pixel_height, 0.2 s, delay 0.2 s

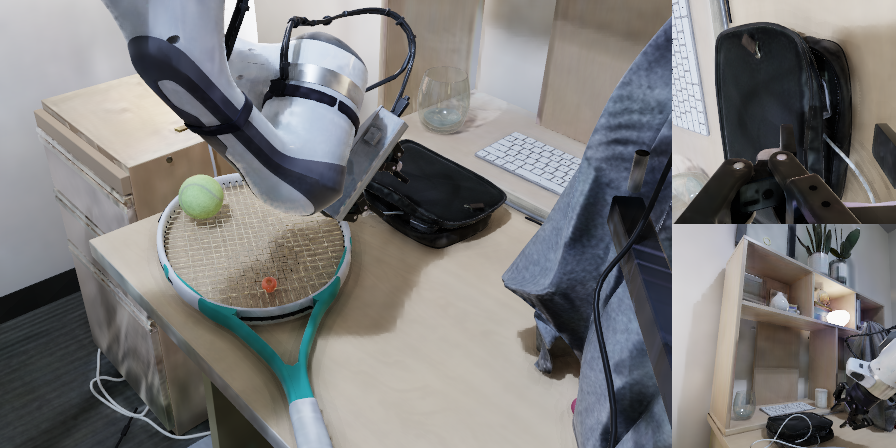R 73 513 841, 60 69 40, -57 72 -39, 52. Camera 604, 0 55 83, 100 0 0

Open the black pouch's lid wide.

R393188091502496498500
